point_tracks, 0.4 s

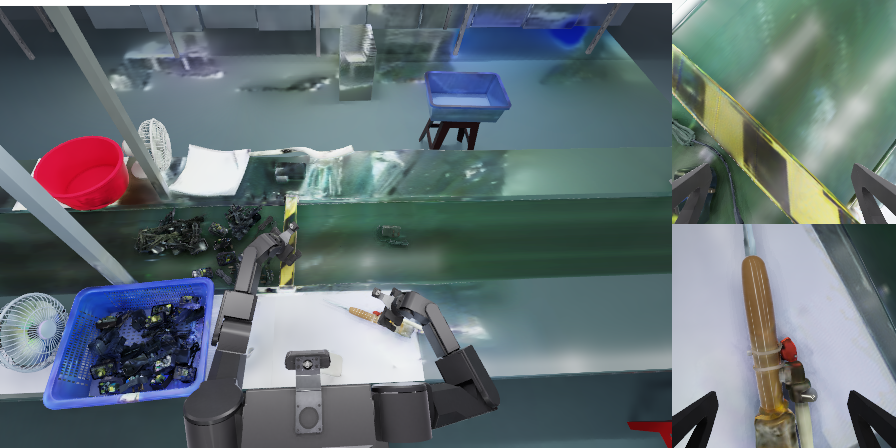R 175 310 1296, -36 34 87, 45 -75 48, 91. L -174 89 1398, 36 11 93, 69 64 -34, 100. Camera 1333, 2 -56 -83
0: (403.0, 306.5, 1.192)
1: (379.3, 325.3, 1.269)
2: (391.4, 298.3, 1.323)
10: (274.2, 245.7, 1.287)
11: (300.7, 257.7, 1.378)
12: (280.4, 237.1, 1.419)

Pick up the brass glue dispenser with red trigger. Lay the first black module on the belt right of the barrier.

0: (404.1, 304.9, 1.195)
1: (382.8, 327.4, 1.266)
2: (391.8, 299.5, 1.325)
10: (257.3, 250.3, 1.288)
11: (283.3, 268.9, 1.364)
12: (270.9, 243.9, 1.418)
